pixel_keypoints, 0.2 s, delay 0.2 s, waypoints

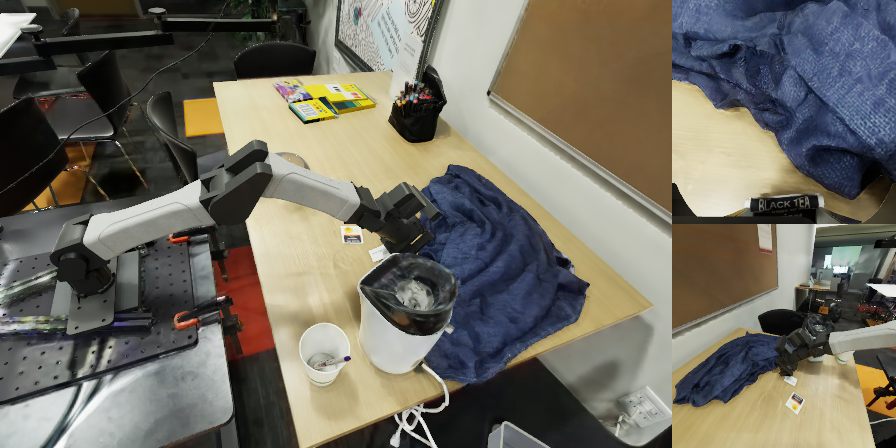R 170 73 836, 60 28 75, 44 68 -59, 55. Camera 662, 7 -70 -72

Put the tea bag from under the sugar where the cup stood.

R548519477565520475581548479
